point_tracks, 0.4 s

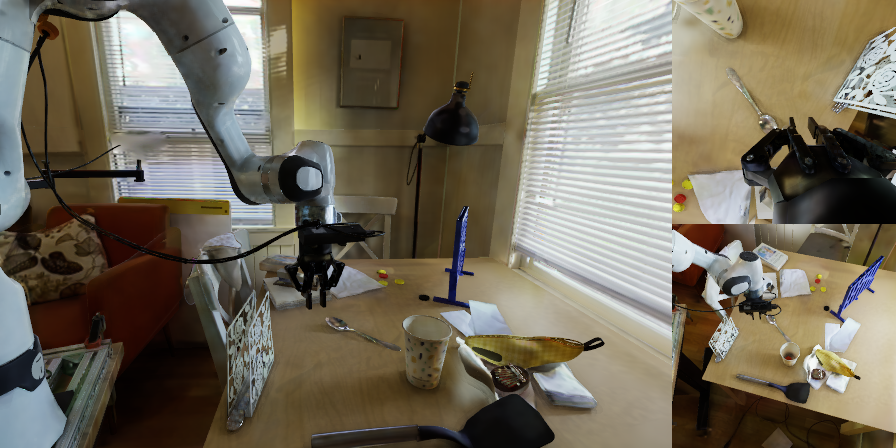R -45 174 733, 1 100 10, -91 4 -41, 29. Camera 428, 2 -98 -22
0: (315.3, 248.9, 0.722)
1: (326.1, 300.4, 0.743)
2: (305.5, 303.6, 0.723)

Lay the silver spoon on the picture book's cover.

0: (341.9, 245.8, 0.727)
1: (349.0, 294.1, 0.765)
2: (333.6, 300.1, 0.731)
